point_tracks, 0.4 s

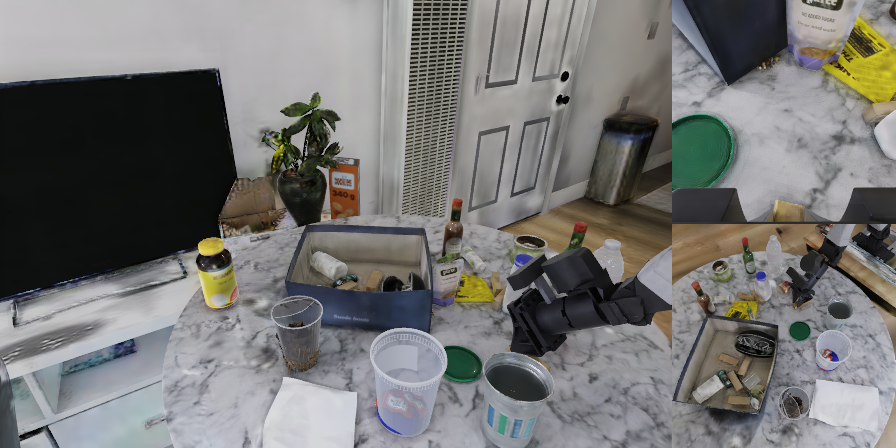R 354 237 758, -42 38 82, 77 -33 54, 24. Camera 588, -3 -89 -45
0: (578.0, 338.6, 0.659)
1: (514.2, 353.4, 0.746)
2: (526.1, 342.0, 0.770)

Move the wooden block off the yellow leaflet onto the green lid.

0: (582.5, 345.5, 0.650)
1: (518.9, 360.5, 0.737)
2: (527.6, 351.6, 0.756)
